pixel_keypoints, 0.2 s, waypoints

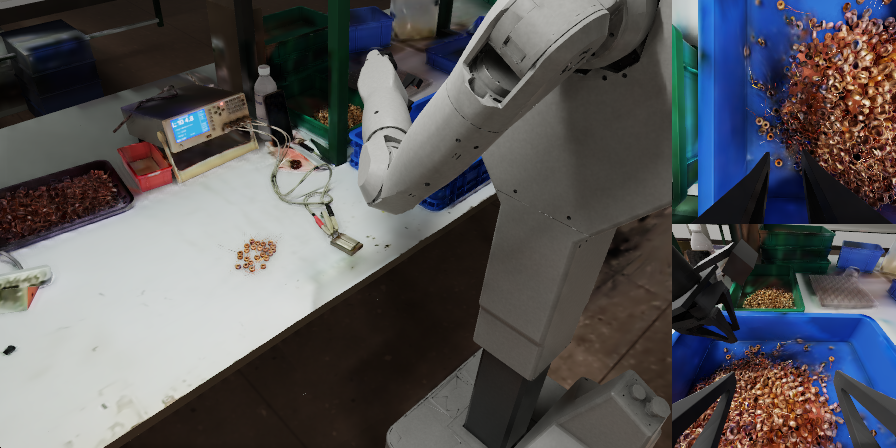R 316 -302 1489, -60 -13 79, 75 -44 50, 89. L 169 -270 1548, 29 52 80, 68 48 -56, 28. Camera 858, 0 -79 -62

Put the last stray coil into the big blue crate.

R658328501 L549293486567346486551334489
